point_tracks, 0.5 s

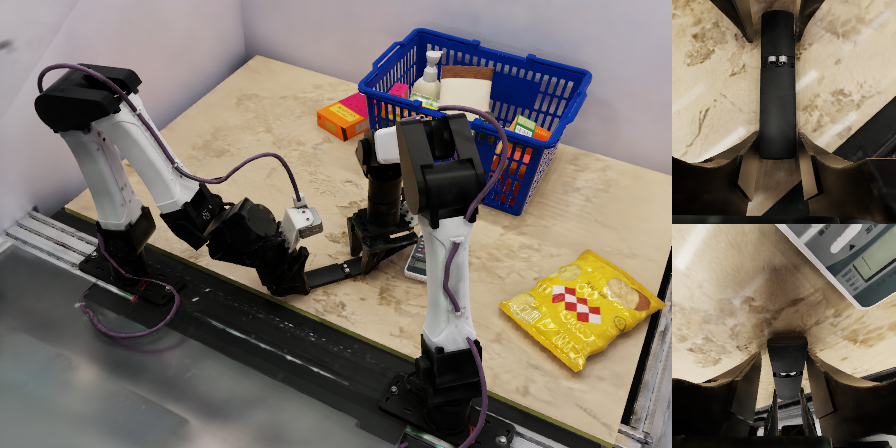R 51 64 1307, 0 75 66, 35 62 -70, 50. L -62 97 1269, 76 22 61, 37 64 -68, 38. Camera 950, 0 -74 -68
0: (365.1, 209.0, 1.228)
1: (356.5, 247.0, 1.331)
2: (370.9, 271.6, 1.282)
10: (245.0, 266.3, 1.195)
11: (306.9, 289.8, 1.249)
12: (296.0, 267.3, 1.289)

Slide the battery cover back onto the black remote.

0: (365.3, 207.8, 1.228)
1: (356.4, 245.7, 1.331)
2: (370.8, 270.4, 1.282)
10: (245.1, 266.3, 1.196)
11: (303.3, 282.2, 1.262)
12: (299.6, 274.5, 1.276)
